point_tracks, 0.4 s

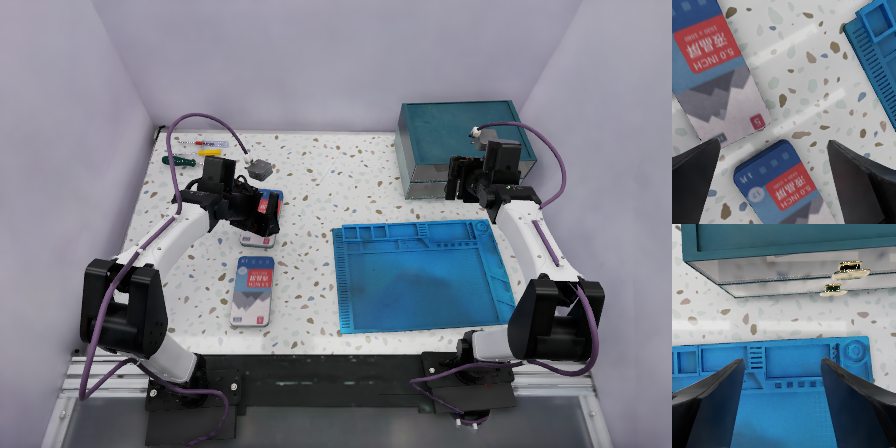R 302 -88 957, -6 -32 94, 100 0 7, 64. L -182 -7 965, 42 -2 91, 86 32 -40, 86. Camera 957, 2 -52 -86
0: (481.3, 200.8, 0.843)
1: (444.0, 187.3, 0.954)
2: (477.8, 187.7, 0.959)
10: (228.4, 221.9, 0.857)
11: (278.9, 228.4, 0.944)
12: (244.7, 214.4, 0.987)

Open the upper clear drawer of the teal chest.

0: (496.2, 203.3, 0.903)
1: (459.0, 184.4, 1.006)
2: (491.0, 182.2, 1.011)
10: (212.8, 196.4, 0.923)
11: (254.1, 207.9, 1.029)
12: (216.5, 206.1, 1.050)
